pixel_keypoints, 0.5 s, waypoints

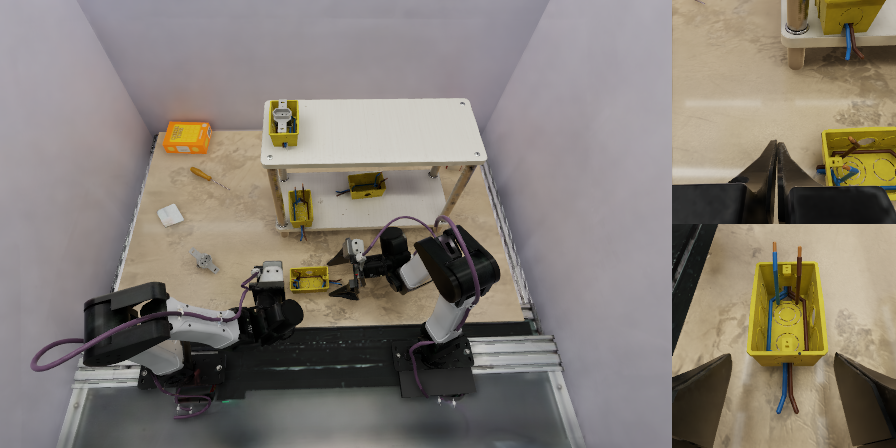R -10 144 998, -98 16 12, -8 -86 51, 85. L -165 133 964, -7 -73 68, 100 -3 8, 0. Camera 983, 3 -50 -87

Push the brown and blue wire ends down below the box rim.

R531570508489608506487550510 L435637499442575499434576499
